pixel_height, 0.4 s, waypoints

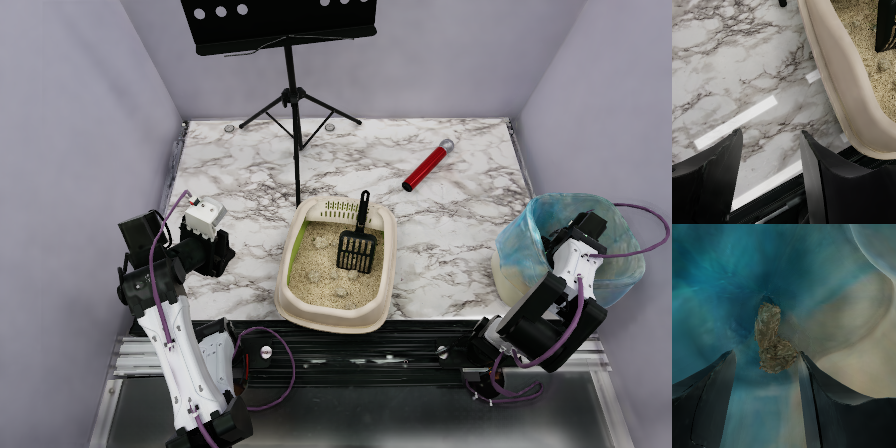R 495 890 329, 19 96 21, 75 0 -67, 52. L -247 715 339, 38 57 72, 89 0 -47, 47. Camera 950, 0 88 48, 100 0 0

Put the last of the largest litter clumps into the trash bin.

R566248202516500486501 L222247235500500500501
